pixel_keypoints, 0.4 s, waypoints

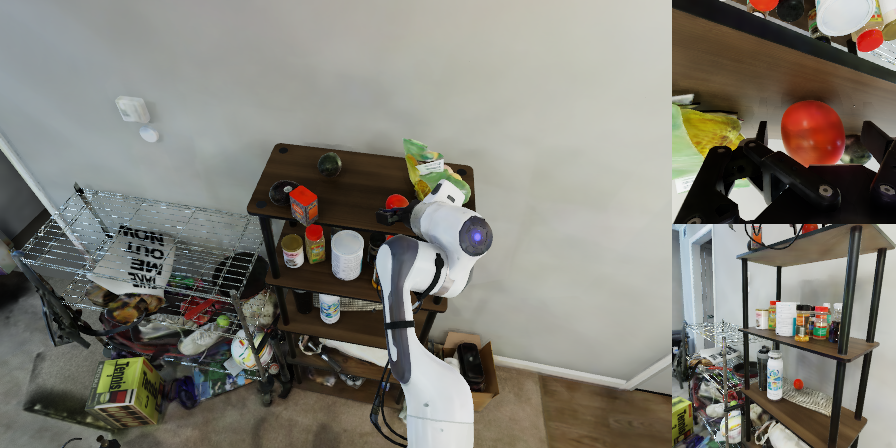R 156 -42 1011, -26 -19 95, -95 22 -22, 88. Camera 1469, 0 -65 -76

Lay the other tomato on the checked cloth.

R579487507579468505541482509
